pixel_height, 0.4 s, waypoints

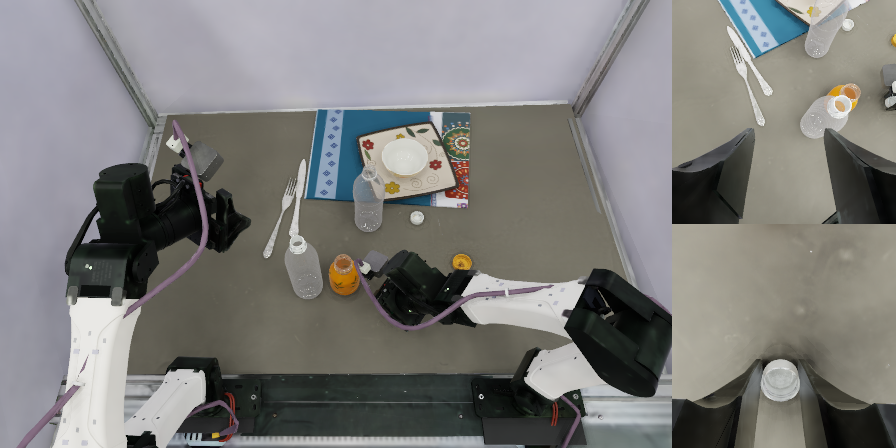R 83 941 333, -42 85 31, 59 0 80, 29. L -204 640 401, 54 46 70, 81 -5 -59, 57. Camera 959, -4 86 50, 100 5 0

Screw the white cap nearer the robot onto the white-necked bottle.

R399307041499500499489 L231211318500500500498
